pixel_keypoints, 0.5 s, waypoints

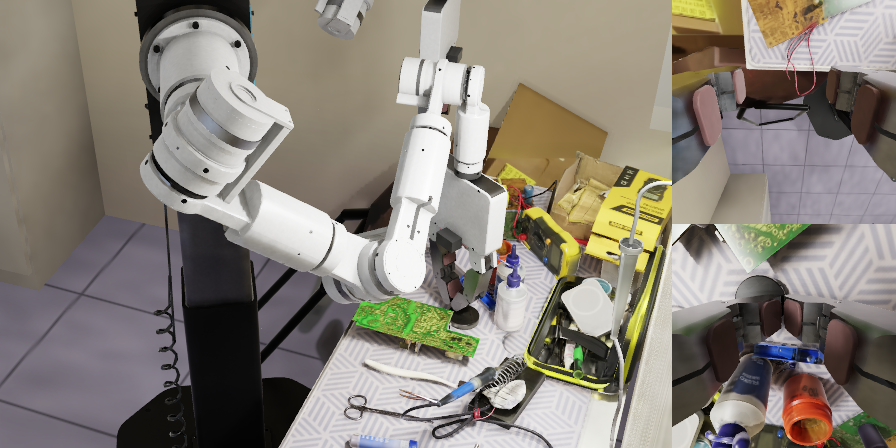R 219 142 1971, 0 81 59, -58 -48 65, 16. L 202 -210 2217, 0 80 60, -36 56 -75, 101. Base. Camera 1310, 0 -80 -60

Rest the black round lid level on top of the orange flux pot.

R629526485646632472602578500 L601271500590369501606328499 B500500500
